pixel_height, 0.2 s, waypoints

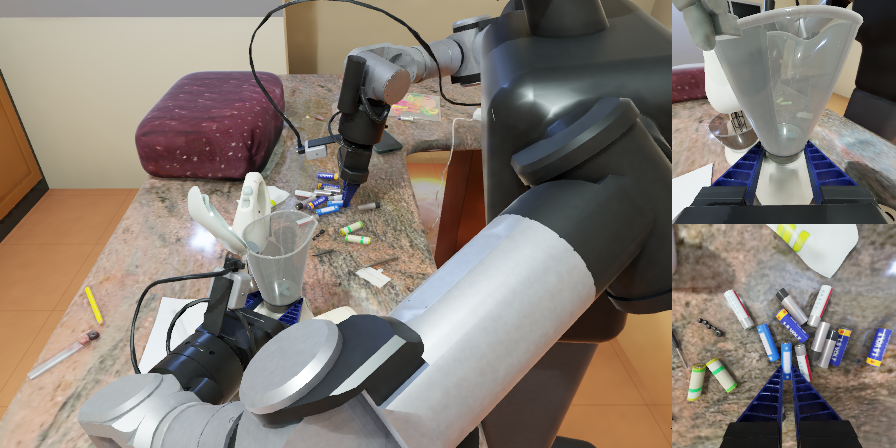R 16 575 878, -26 97 -2, -8 0 100, 14. L -79 504 514, 44 12 89, 90 0 -44, 54. Camera 588, 0 59 81, 100 0 0

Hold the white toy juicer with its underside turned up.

R344198022500500500494 L280289103500499499459
